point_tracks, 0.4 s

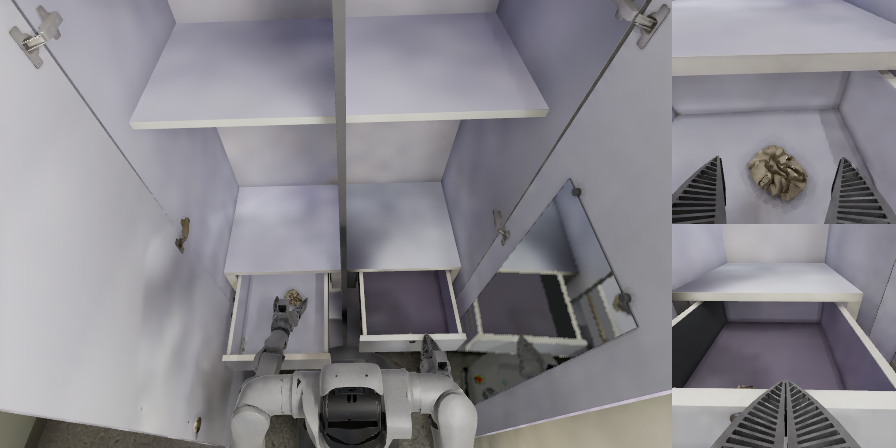R 349 438 1371, 0 -47 88, 100 -4 -2, 0. L -191 329 1545, 6 -32 95, 100 4 -5, 119. Camera 1375, -3 -57 -82
0: (434.2, 362.9, 1.264)
1: (424.0, 337.7, 1.371)
2: (429.2, 337.5, 1.370)
10: (286.6, 315.1, 1.431)
11: (307.8, 300.4, 1.541)
12: (276.2, 298.9, 1.549)

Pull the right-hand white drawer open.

0: (437.0, 381.5, 1.237)
1: (426.2, 355.1, 1.345)
2: (431.6, 355.0, 1.345)
10: (286.6, 315.1, 1.431)
11: (308.0, 300.5, 1.541)
12: (276.1, 299.0, 1.549)
